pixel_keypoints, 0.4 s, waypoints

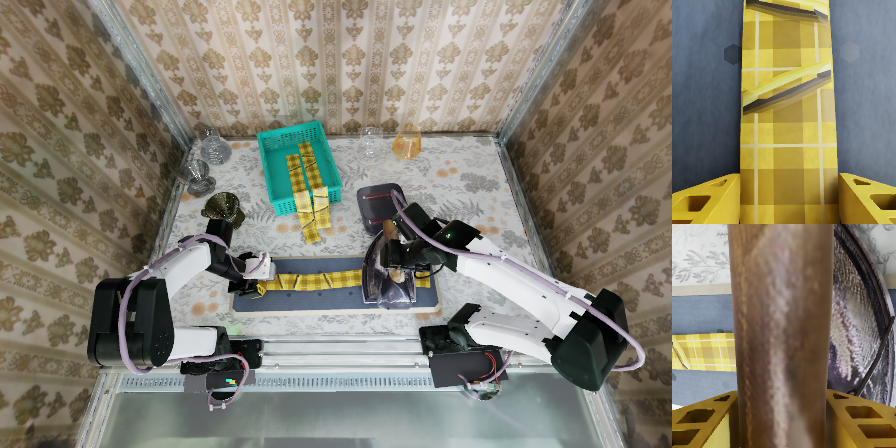R 147 95 799, -28 27 92, 96 13 26, 37. L -205 160 870, 51 43 74, 1 86 -51, 44. Camera 852, -3 -50 -87

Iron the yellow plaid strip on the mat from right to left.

R553544496527558498534560487 L394565500427591513427581487
